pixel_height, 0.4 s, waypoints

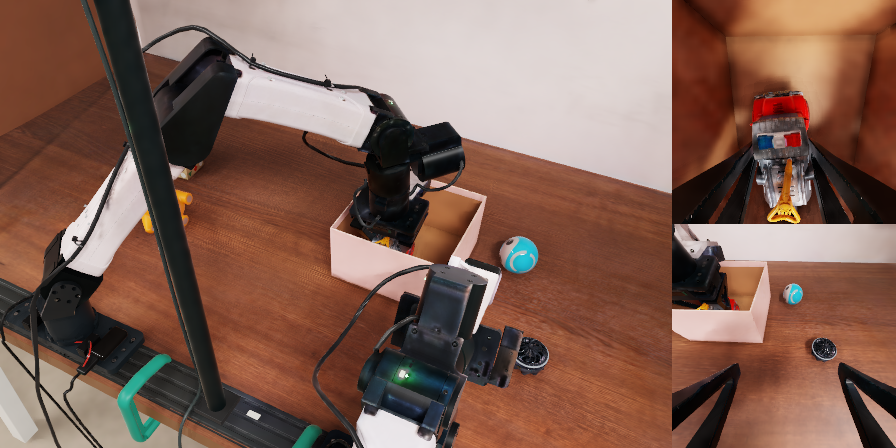R 161 602 490, 39 53 75, 90 -3 -44, 99. L 85 662 707, 8 97 21, 89 2 -46, 51. Camera 717, 0 66 75, 100 0 0

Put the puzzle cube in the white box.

R465325115 L391241057500500499518
